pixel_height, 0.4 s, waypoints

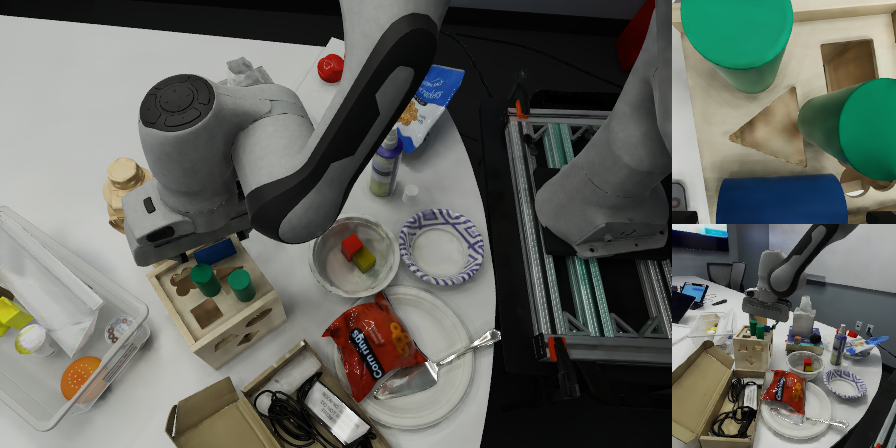R -174 612 278, -11 99 -6, -88 -12 -46, 77. Camera 777, 1 89 45, 100 -1 0

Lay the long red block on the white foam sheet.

R219231200500499500499
